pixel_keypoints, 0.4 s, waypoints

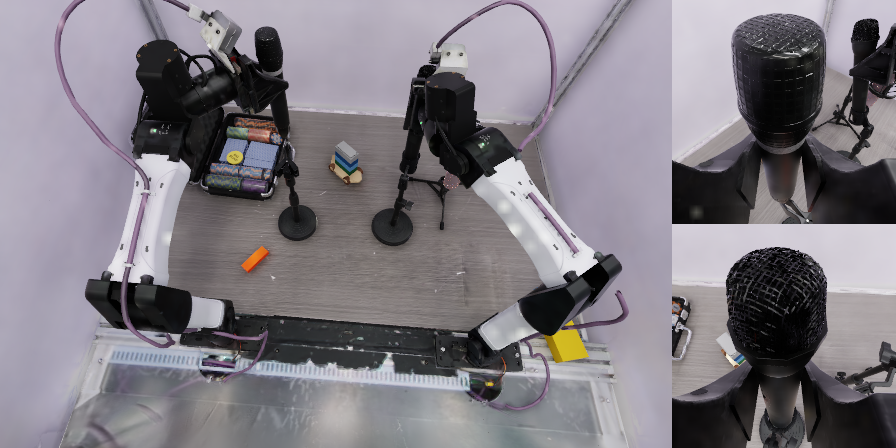R 174 -237 749, -1 -69 73, 100 2 4, 34. L -110 -266 661, 79 -54 29, 62 69 -38, 34. Camera 912, 1 -47 -88

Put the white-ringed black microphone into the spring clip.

R593392506579336495588337493 L382326500443285510437277490
